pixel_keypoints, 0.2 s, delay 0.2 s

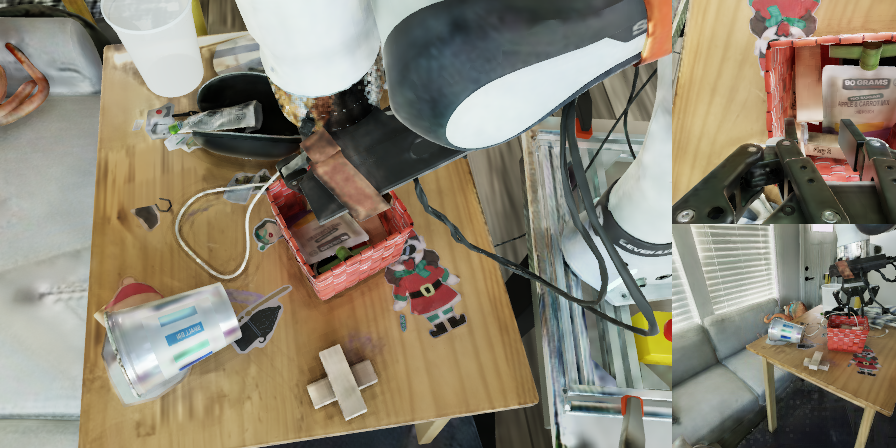R 22 -43 593, 15 40 90, -89 46 -5, 37. Camera 625, 0 -45 -89

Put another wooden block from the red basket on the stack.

R501344506541418505498450508
